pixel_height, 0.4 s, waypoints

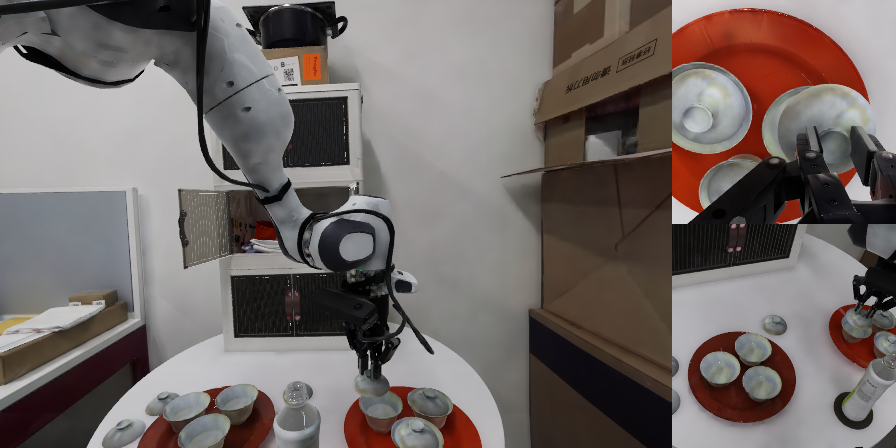R 55 329 553, -1 100 3, -68 -2 74, 26. Camera 459, 0 6 100, 100 4 0

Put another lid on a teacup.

R382382098497486499474
